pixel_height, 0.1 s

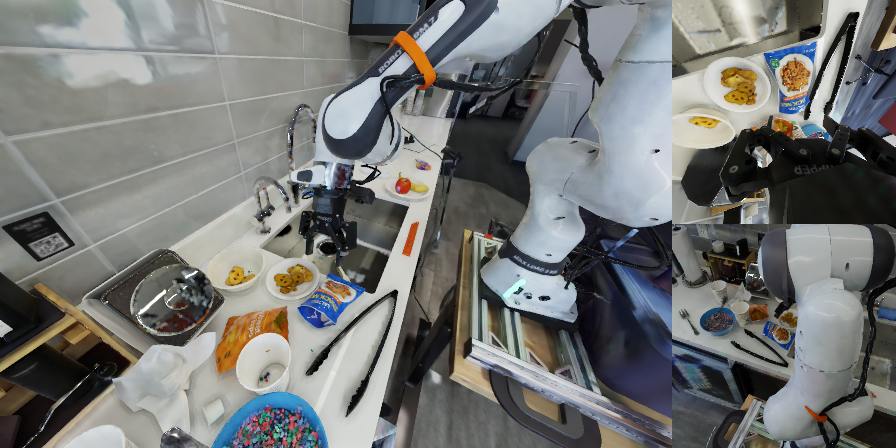R -11 378 356, -7 90 -44, 78 -22 -59, 88. Camera 524, 3 61 80, 100 -5 0

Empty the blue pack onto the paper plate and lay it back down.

R324260147500500500499
